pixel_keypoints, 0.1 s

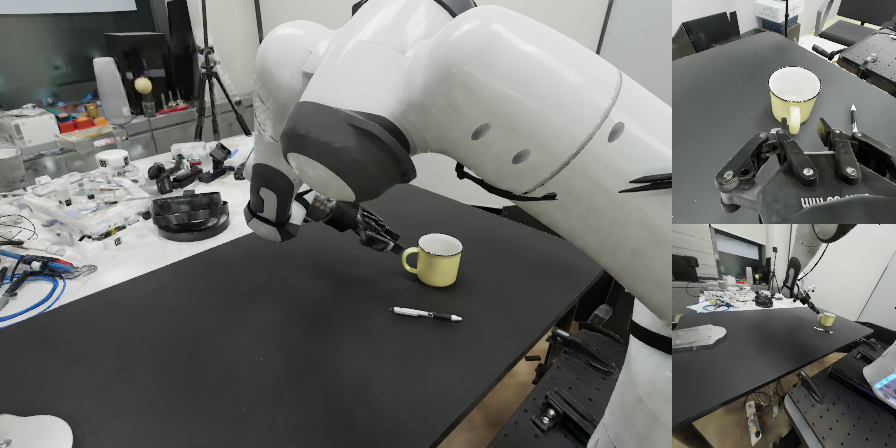R 126 39 924, 84 46 28, 5 45 -89, 45. Camera 559, 0 -88 -47

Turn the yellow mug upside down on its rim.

R514493510559523507563543514
